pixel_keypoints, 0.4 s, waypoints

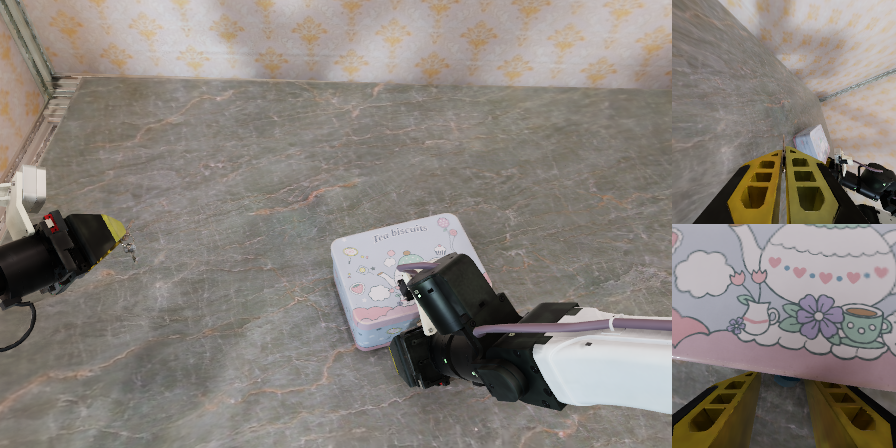R 108 149 737, -23 15 96, 92 -30 26, 40. L -256 9 697, 64 -33 70, 60 -36 -72, 1. Camera 697, -2 -62 -78

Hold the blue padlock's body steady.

R633693499572698503619671500 L175573500282508502278516498
